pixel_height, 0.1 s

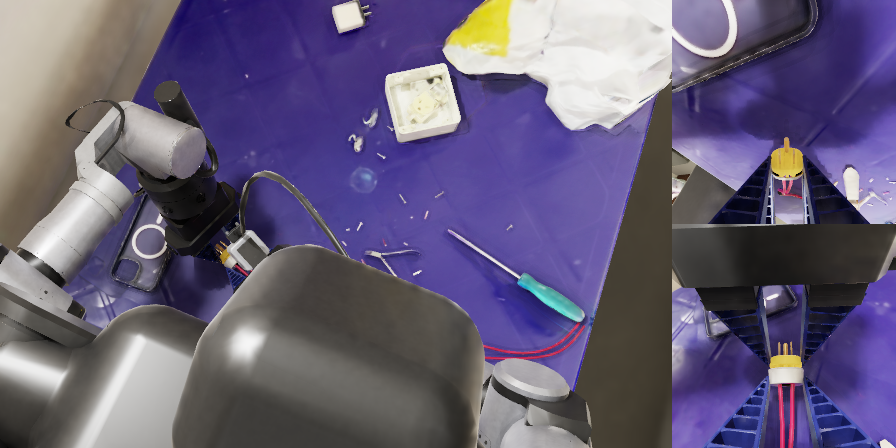R -148 1239 257, -62 63 46, 65 10 75, 34. L -168 1236 275, 18 94 -27, 66 9 75, 32. Camera 1284, 0 97 25, 100 0 0

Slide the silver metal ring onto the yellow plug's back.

R228256060502499505466 L233258050497501497468
